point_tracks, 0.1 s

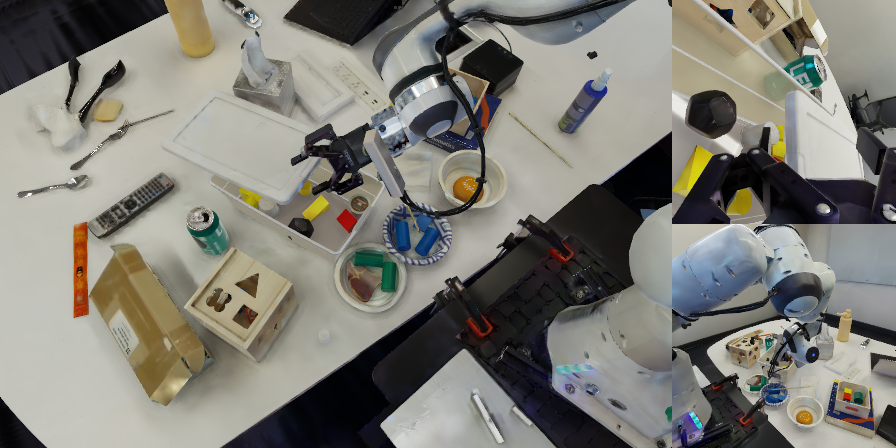R -65 -93 881, -88 43 22, -47 -67 -58, 76. Camera 896, 0 -45 -89
0: (356.8, 149.6, 0.854)
1: (315.6, 194.4, 0.908)
2: (290.8, 159.2, 0.853)

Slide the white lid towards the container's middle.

0: (351.2, 154.5, 0.867)
1: (311.4, 198.3, 0.924)
2: (286.3, 164.7, 0.867)
